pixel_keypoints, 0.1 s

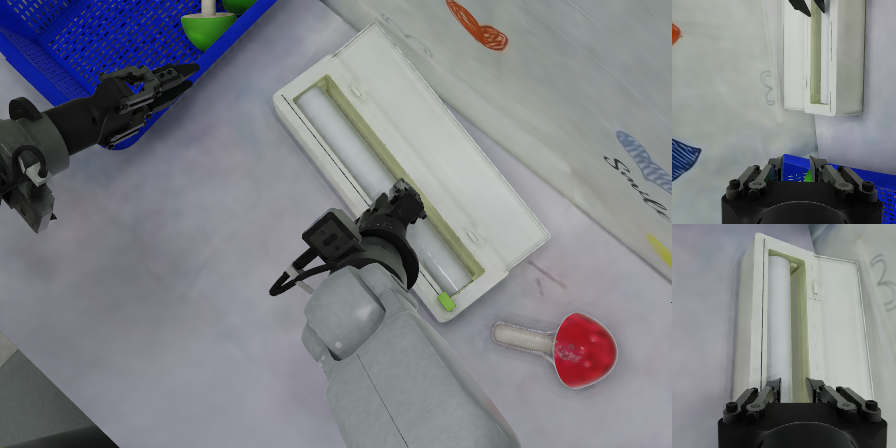R 68 -40 1015, 15 -40 90, 69 -61 -39, 29. L -162 -159 924, 69 -44 57, -39 44 81, 31. Camera 1074, 0 -16 -99

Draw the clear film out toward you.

R551508498546466497571435502 L258343500346301498357264502
